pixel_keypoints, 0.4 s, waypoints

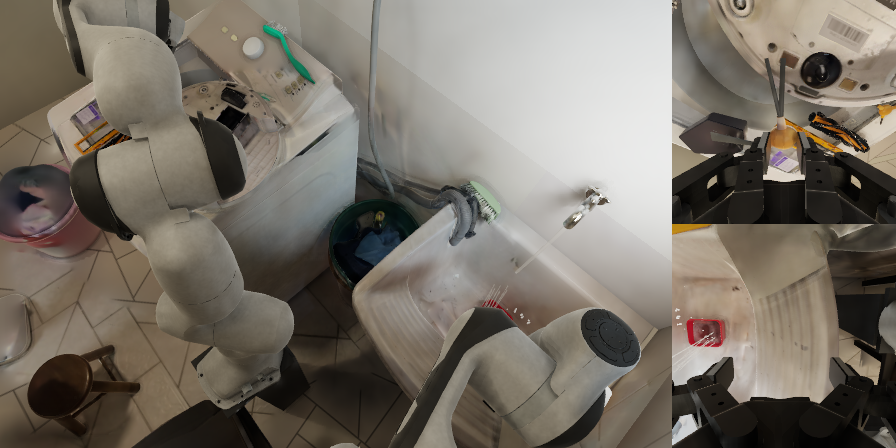R 311 286 759, -1 48 88, -75 58 -33, 85. L -462 -372 1007, -32 33 89, -17 90 -40, 24. Camera 1300, 0 -46 -89

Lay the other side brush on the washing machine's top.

L250224564259281562262272552
